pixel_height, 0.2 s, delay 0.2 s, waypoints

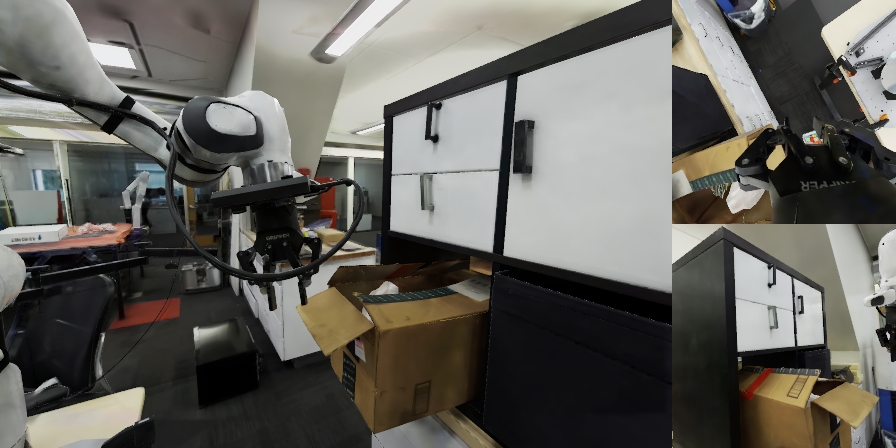R -75 183 424, 18 95 -27, -98 19 2, 46. Camera 533, 0 14 99, 100 0 0

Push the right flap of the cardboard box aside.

R311273373475434509477
